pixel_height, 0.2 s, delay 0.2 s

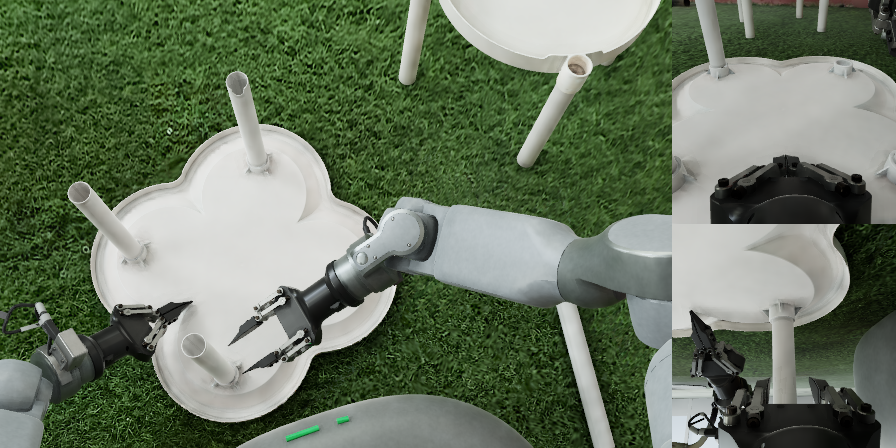R -131 1127 177, -78 42 -46, 50 -1 -87, 43. L -230 1226 272, 66 53 54, 63 1 -78, 0. Camera 1248, 0 95 31, 100 0 0

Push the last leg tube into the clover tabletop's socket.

R274351125495511488501
